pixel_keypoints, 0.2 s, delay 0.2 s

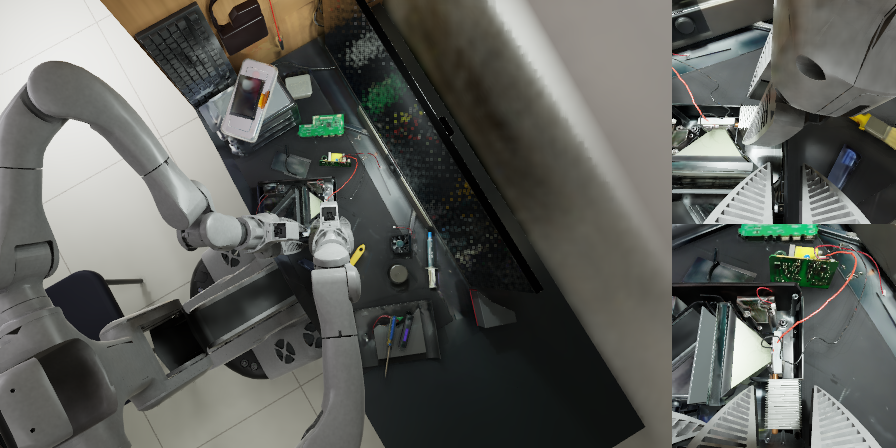R -14 -4 1254, -2 -28 96, 100 -7 0, 51. L -85 34 1232, 50 6 86, 6 99 -11, 26. Camera 1309, 0 -10 -99

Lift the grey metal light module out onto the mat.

R496517500480497500510494500 L438517505467535505466504505
